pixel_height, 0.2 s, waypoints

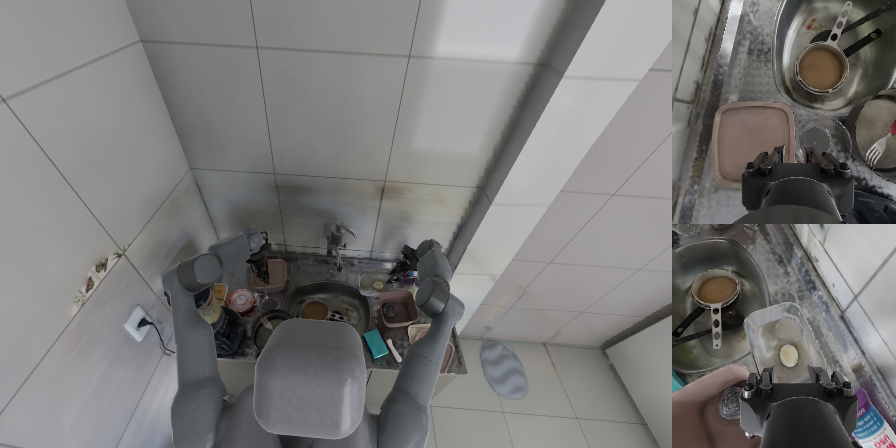R 286 1160 762, -37 91 17, 41 0 91, 54. L -283 1134 724, 13 99 3, 16 0 -99, 30. Camera 1400, 2 72 69, 100 -3 0

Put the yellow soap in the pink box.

R388278236500499498499 L268280266500500500499
